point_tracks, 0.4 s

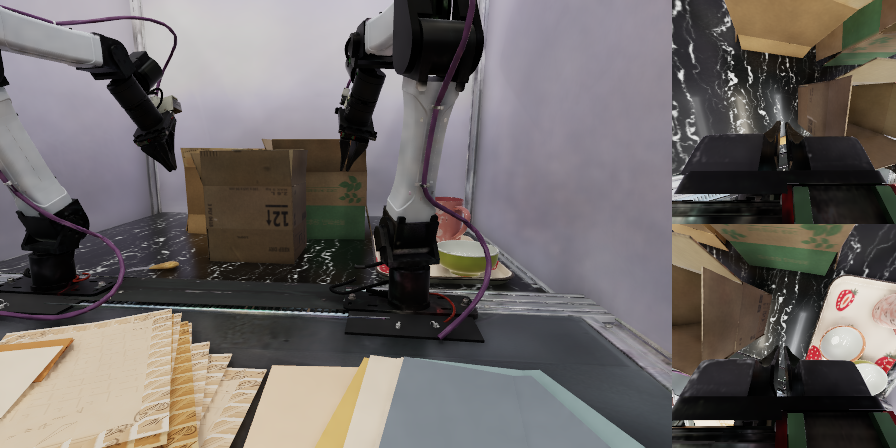R 21 -133 818, -26 70 67, 97 17 19, 7. L -388 -142 875, 28 64 71, 96 -22 -17, 8. Camera 250, 0 -98 -20
0: (361.9, 114.7, 0.738)
1: (339.6, 162.2, 0.816)
2: (351.3, 164.7, 0.821)
10: (137.5, 120.5, 0.789)
11: (176.3, 162.0, 0.872)
12: (165.9, 164.9, 0.877)

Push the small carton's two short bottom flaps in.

0: (340.2, 106.6, 0.749)
1: (322.4, 154.7, 0.828)
2: (331.1, 156.2, 0.832)
10: (152.1, 111.7, 0.786)
11: (186.9, 155.9, 0.868)
12: (179.4, 157.7, 0.872)
